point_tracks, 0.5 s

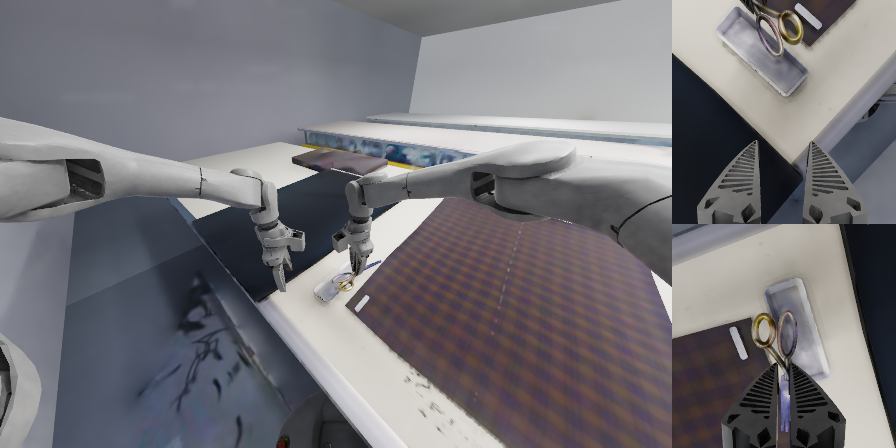R 80 181 731, 2 82 57, -48 -49 73, 18. L -182 198 686, 6 82 57, -2 58 -82, 86. Base. Camera 633, -2 -82 -57
0: (358.1, 247.3, 0.663)
1: (359.4, 273.9, 0.717)
2: (353.9, 267.2, 0.745)
10: (278.6, 254.3, 0.618)
11: (282.6, 290.7, 0.643)
12: (289.4, 267.1, 0.730)
base: (0.000, 0.000, 0.000)

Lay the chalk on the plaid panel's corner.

0: (344.0, 247.9, 0.665)
1: (345.7, 272.5, 0.727)
2: (342.3, 269.5, 0.739)
10: (260.5, 251.7, 0.627)
11: (267.9, 287.6, 0.652)
12: (272.0, 264.7, 0.740)
